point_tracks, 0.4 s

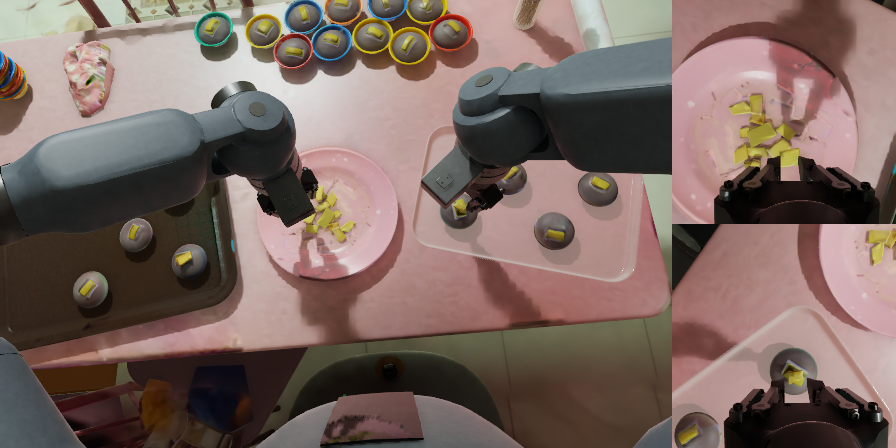R 203 -35 827, 11 26 96, -66 -70 26, 24. L -61 -22 875, 11 27 96, -88 48 -3, 20. Camera 876, -11 -26 -96
0: (474.4, 176.0, 0.712)
1: (473.4, 211.8, 0.821)
2: (453.2, 192.4, 0.833)
10: (285.4, 187.4, 0.760)
11: (289.4, 216.7, 0.874)
12: (310.1, 205.5, 0.876)

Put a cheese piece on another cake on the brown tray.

0: (473.3, 158.4, 0.679)
1: (472.0, 197.7, 0.789)
2: (451.0, 177.7, 0.800)
10: (247.1, 162.7, 0.711)
11: (258.0, 195.9, 0.826)
12: (277.7, 184.9, 0.827)
